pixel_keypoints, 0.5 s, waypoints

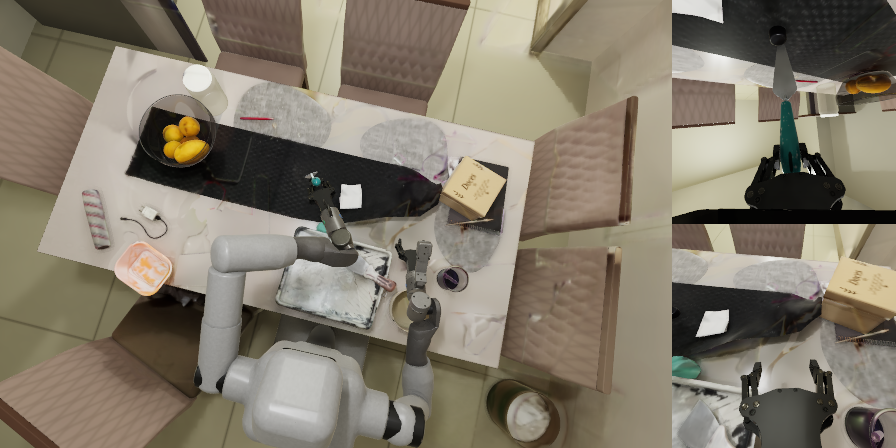R 258 65 1201, 8 -69 72, 100 8 -3, 72. L -62 -132 1146, -31 -73 61, -94 34 -7, 29. Camera 1354, 0 -16 -99

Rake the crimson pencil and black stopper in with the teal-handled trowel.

L500505490485466491491463489
